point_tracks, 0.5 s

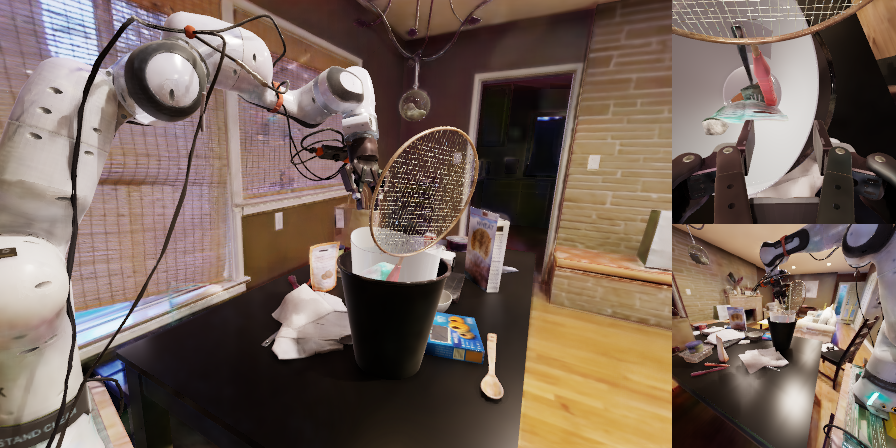R 80 -44 800, 9 99 -14, -84 0 -54, 47. Camera 532, 1 -98 -21
0: (363.8, 158.8, 0.817)
1: (379.4, 206.3, 0.818)
2: (357.7, 205.5, 0.782)

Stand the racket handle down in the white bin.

0: (363.2, 159.4, 0.816)
1: (378.9, 206.9, 0.817)
2: (357.1, 206.1, 0.780)
